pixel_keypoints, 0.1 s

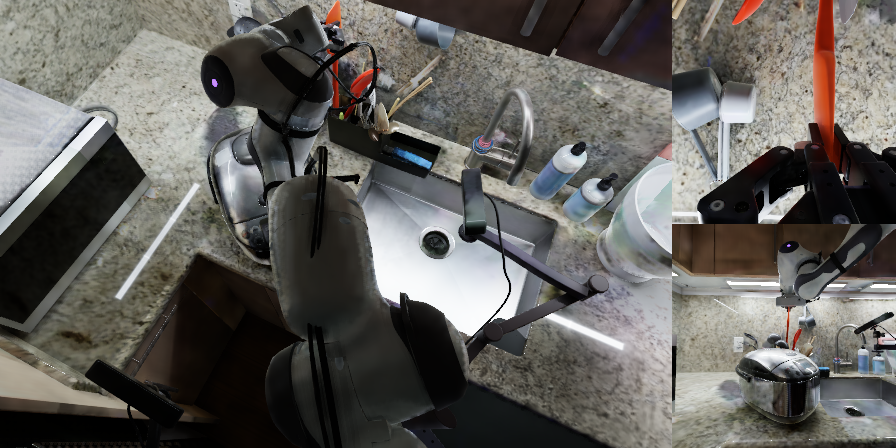R -9 -380 822, 45 -54 71, -87 -44 22, 8. Camera 1008, 0 -43 -90

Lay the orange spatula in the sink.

R467238476503216480493211478
